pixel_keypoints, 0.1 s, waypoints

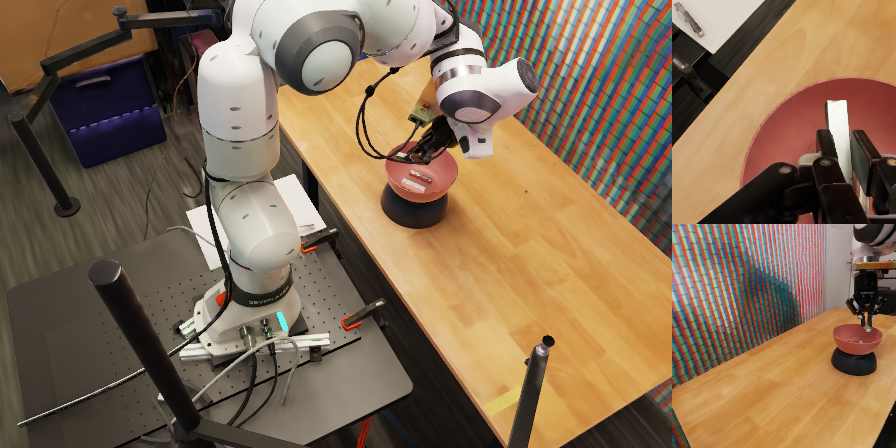R 170 -154 1271, -49 31 81, 42 -73 54, 12. Camera 1079, 0 -62 -79

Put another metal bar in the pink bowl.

R620382529584418531588410525
